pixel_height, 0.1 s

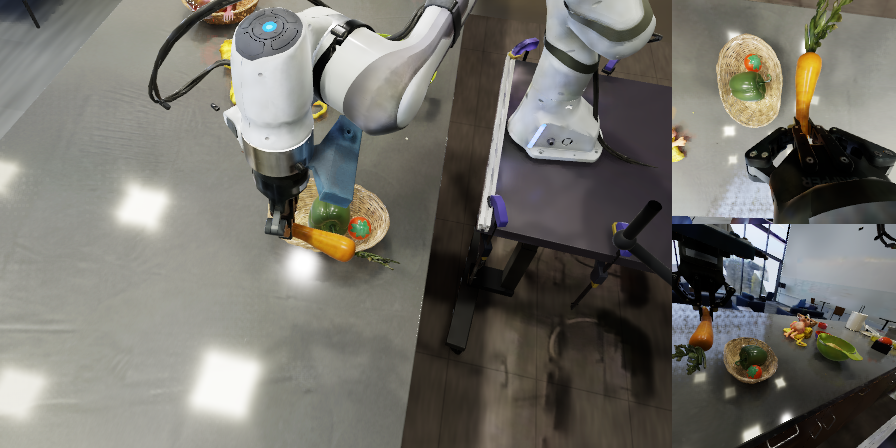R -70 640 438, -2 100 -1, -14 -1 -99, 17. Camera 805, 1 82 57, 100 -1 0

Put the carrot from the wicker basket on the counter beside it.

R291269109494520476483
